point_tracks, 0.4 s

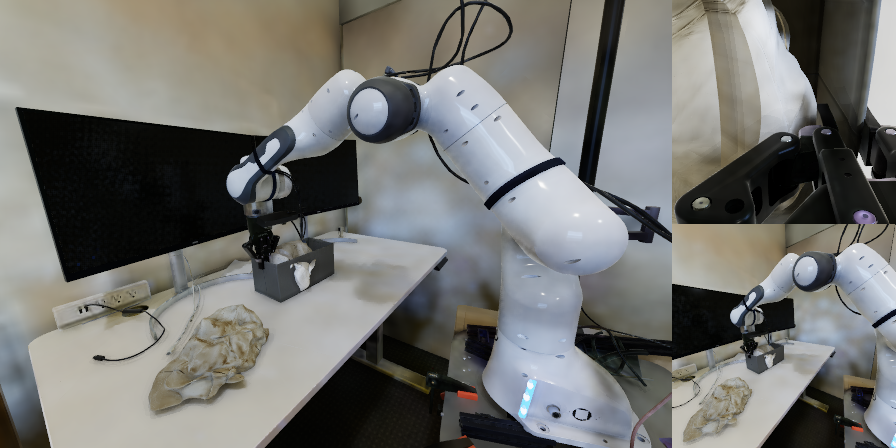R -237 132 856, 4 98 22, -59 20 -78, 17. Camera 430, -3 -97 -22
0: (260.4, 228.7, 0.830)
1: (268.7, 262.3, 0.871)
2: (259.6, 265.9, 0.842)

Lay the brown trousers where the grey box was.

0: (257.2, 210.5, 0.804)
1: (268.9, 244.8, 0.856)
2: (253.3, 250.1, 0.807)
